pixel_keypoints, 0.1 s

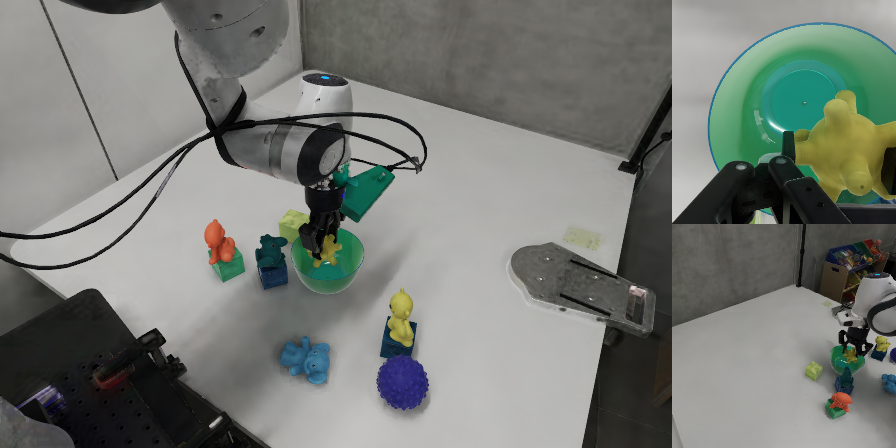R -22 44 855, -2 75 66, -51 55 -66, 53. Camera 718, 1 -74 -68

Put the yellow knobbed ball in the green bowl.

R491478533495536516487551549
